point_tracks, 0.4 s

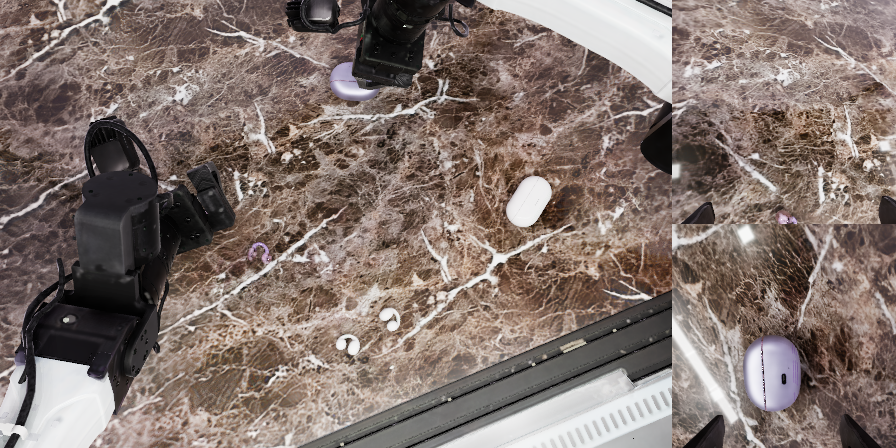R 41 -200 737, -26 16 95, 12 -97 19, 69. L -179 -41 681, 1 -55 83, 93 -31 -21, 95. Camera 757, 0 -19 -98
0: (407.8, 5.3, 0.622)
1: (366.3, 90.2, 0.728)
2: (374.3, 21.0, 0.745)
10: (143.8, 251.6, 0.581)
11: (219.2, 169.8, 0.669)
12: (127.6, 203.5, 0.693)

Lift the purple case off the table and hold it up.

0: (406.8, 10.7, 0.623)
1: (368.0, 95.9, 0.728)
2: (374.7, 27.1, 0.746)
10: (143.8, 251.6, 0.581)
11: (219.2, 169.7, 0.669)
12: (127.6, 203.5, 0.693)
